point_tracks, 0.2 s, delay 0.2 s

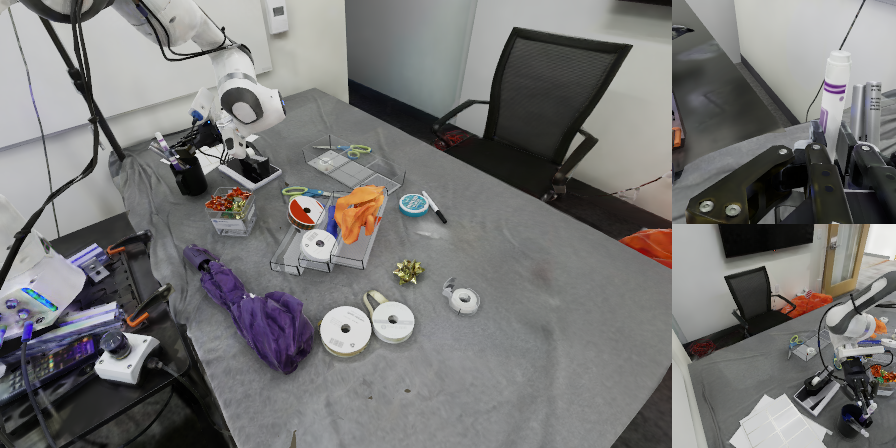R -458 -201 954, -93 33 18, -9 -65 76, 14. Camera 629, -6 -73 -68
0: (208.1, 135.4, 0.933)
1: (169.1, 154.6, 0.942)
2: (172.5, 148.7, 0.967)

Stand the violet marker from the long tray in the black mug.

0: (214.1, 141.3, 0.952)
1: (176.4, 159.8, 0.963)
2: (178.1, 156.2, 0.978)
